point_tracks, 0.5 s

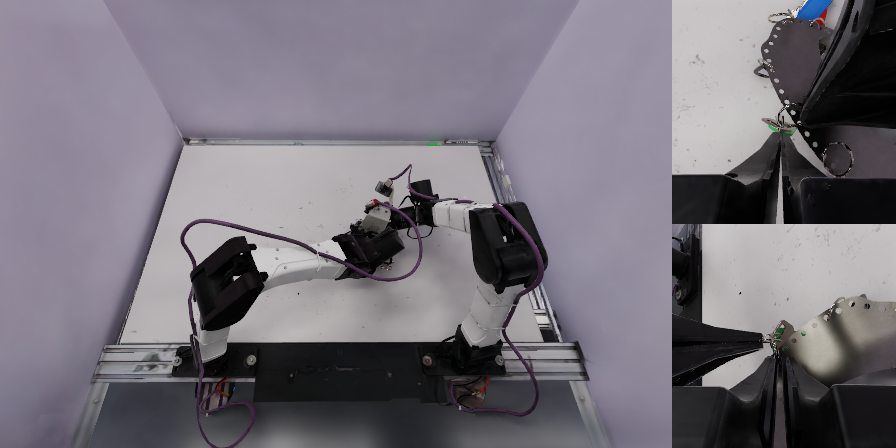R 85 40 875, -96 19 22, 17 -27 95, 2. L 56 56 857, 5 -34 94, 95 30 6, 3. Camera 854, 0 -52 -86
0: (409.4, 230.2, 0.849)
1: (366.0, 239.5, 0.865)
2: (366.6, 237.1, 0.886)
10: (357.4, 264.6, 0.744)
11: (360.6, 245.6, 0.857)
12: (352.5, 243.1, 0.856)

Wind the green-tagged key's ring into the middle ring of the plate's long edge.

0: (409.5, 230.6, 0.848)
1: (366.1, 239.8, 0.863)
2: (366.5, 237.6, 0.883)
10: (357.4, 265.0, 0.740)
11: (359.8, 244.9, 0.852)
12: (352.9, 242.8, 0.851)
